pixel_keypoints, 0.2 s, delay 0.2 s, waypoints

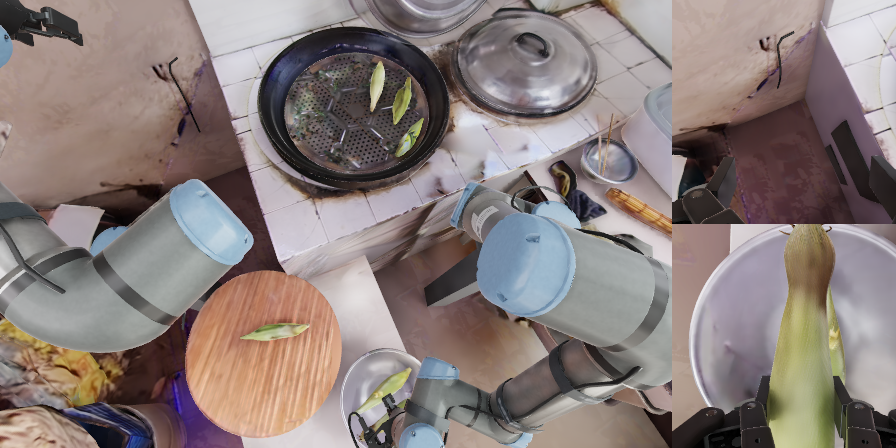R 158 512 885, 0 36 93, -50 -81 31, 41. L -542 -356 649, -4 -15 99, 100 -3 3, 88. Camera 1221, 0 -37 -93

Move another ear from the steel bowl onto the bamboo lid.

R495794505496786511494774497
